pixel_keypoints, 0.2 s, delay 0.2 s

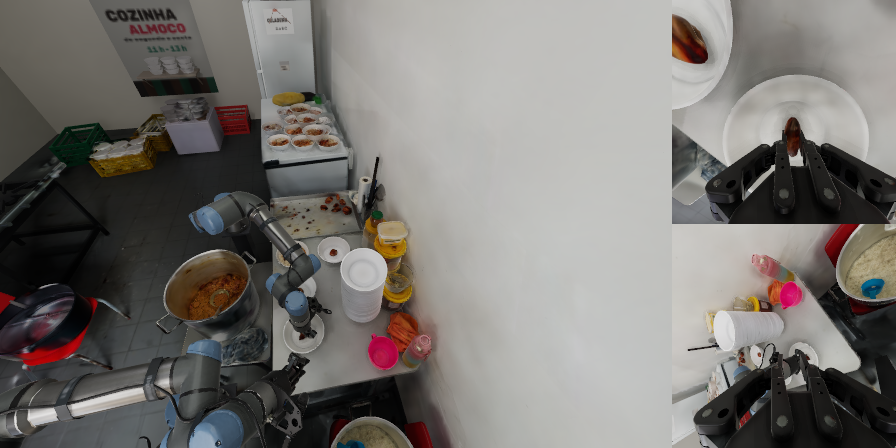R -93 399 700, 38 11 92, -34 94 3, 28. L -138 477 1092, 0 67 74, 84 41 -37, 19. Camera 1149, 0 -68 -73

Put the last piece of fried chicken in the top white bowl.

L466647500474668498464657503
